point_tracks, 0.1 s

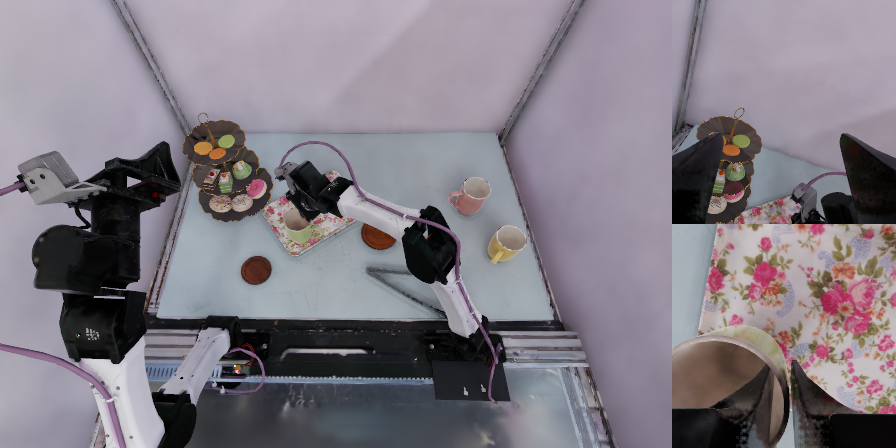R -96 -36 1004, -47 1 88, 66 -65 36, 9. L -307 -103 529, -17 -95 26, 92 -25 -31, 83. Camera 951, -2 -51 -86
0: (321.2, 209.9, 0.898)
1: (300.1, 215.0, 0.999)
2: (306.9, 208.7, 1.009)
10: (139.0, 231.5, 0.498)
11: (163.1, 147.0, 0.513)
12: (114.0, 167.5, 0.546)

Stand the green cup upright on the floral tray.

0: (319.5, 206.2, 0.900)
1: (296.9, 208.1, 0.998)
2: (301.7, 203.7, 1.005)
10: (140.6, 230.3, 0.503)
11: (164.9, 147.3, 0.522)
12: (115.8, 168.5, 0.553)
